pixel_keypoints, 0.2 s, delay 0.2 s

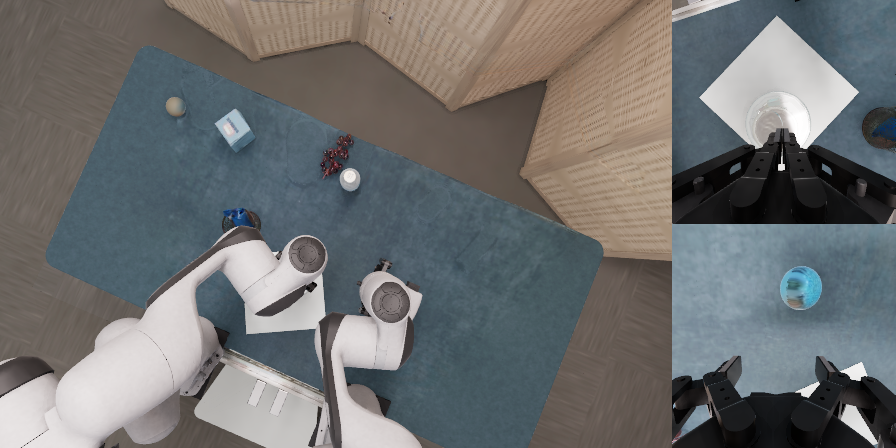R 93 154 1052, -1 5 100, -39 92 -5, 78. L -110 130 1055, -18 23 96, -73 -68 3, 1. Camera 1200, 1 -5 -100

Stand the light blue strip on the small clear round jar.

R541598500545562500528619500 L462567503451566503464585502
